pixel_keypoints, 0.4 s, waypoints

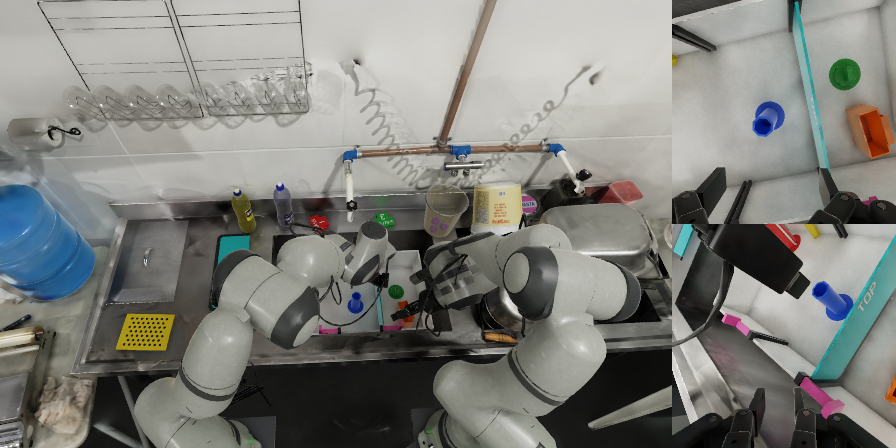R 199 292 1289, -66 46 60, 63 -11 77, 30. L 98 216 1360, 0 57 82, 99 13 -9, 84. Camera 1250, 0 -56 -83

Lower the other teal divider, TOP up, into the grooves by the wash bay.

R591617500556640497566632503 L518569480534601477501587485
